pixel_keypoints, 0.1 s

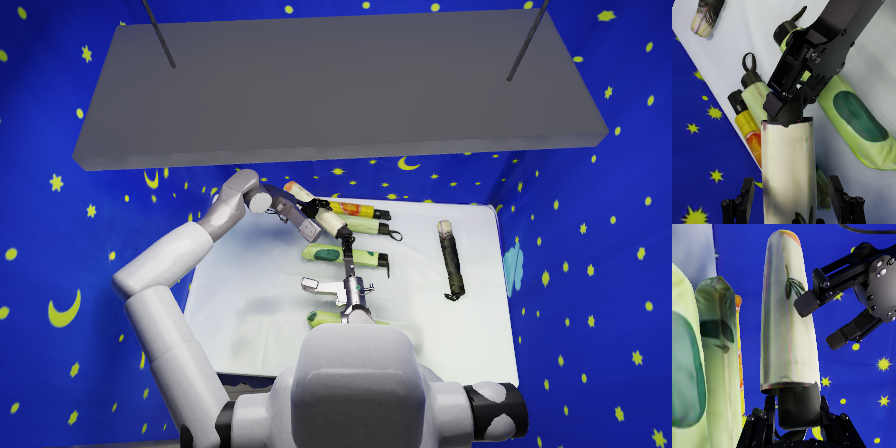R 28 35 1135, -10 -89 45, 2 -46 -89, 38. L -44 -16 1123, 58 25 78, -59 78 19, 70. Camera 1142, -1 -47 -88

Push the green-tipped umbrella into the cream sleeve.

R518578495513525489513516499 L456474477471510484492471483
